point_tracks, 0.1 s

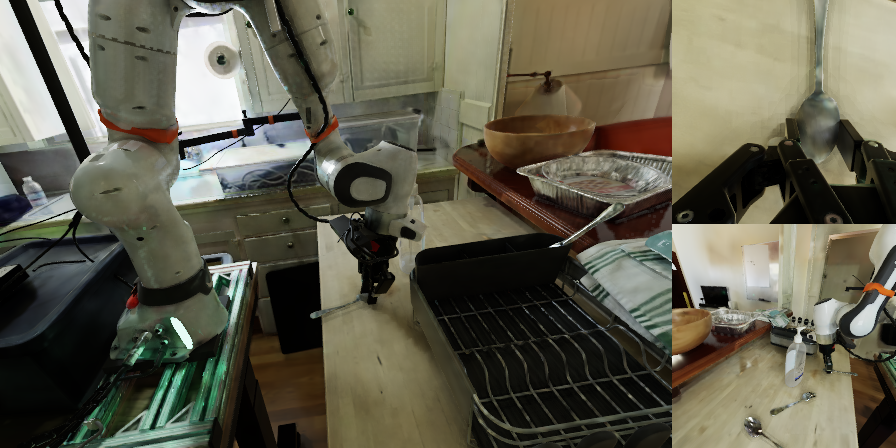R 76 164 766, -14 92 36, -34 -39 86, 32. Camera 514, -10 -89 -44
0: (378.4, 248.3, 0.722)
1: (373.5, 301.0, 0.743)
2: (364.0, 288.4, 0.788)

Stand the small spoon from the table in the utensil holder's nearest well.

0: (377.9, 234.2, 0.706)
1: (369.7, 284.6, 0.740)
2: (365.9, 279.8, 0.757)
